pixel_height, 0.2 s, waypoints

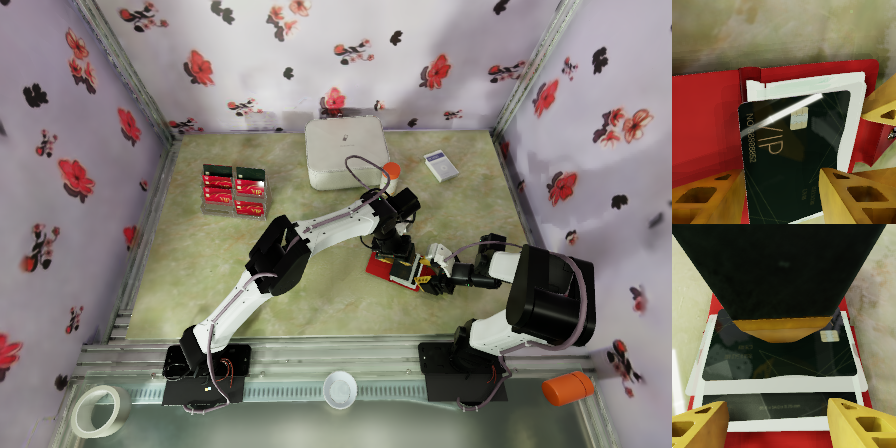R 232 829 335, -76 57 31, 39 1 92, 50. L 173 821 361, 40 90 -17, 84 -44 -32, 37. Camera 851, 0 86 50, 100 0 0

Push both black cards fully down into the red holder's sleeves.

R422271023499499501499 L401261031501500499499
